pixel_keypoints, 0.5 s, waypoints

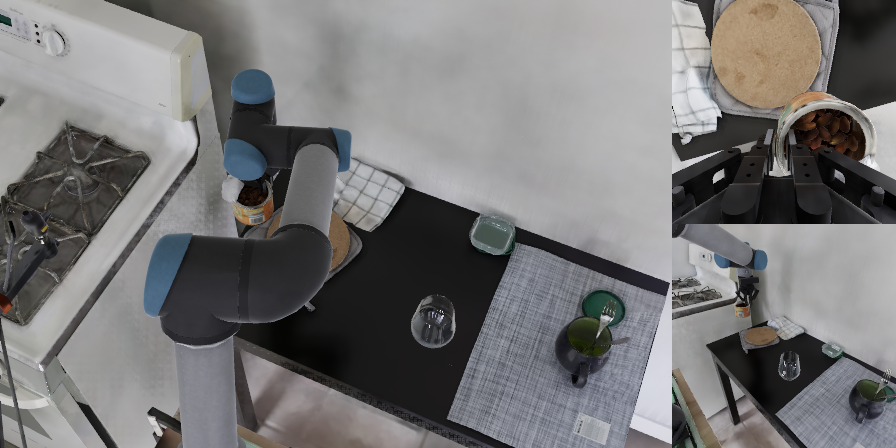R -148 -88 1768, 0 55 84, -66 63 -41, 11. Camera 1615, 0 -55 -84

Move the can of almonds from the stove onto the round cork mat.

R486437532491485527482488533
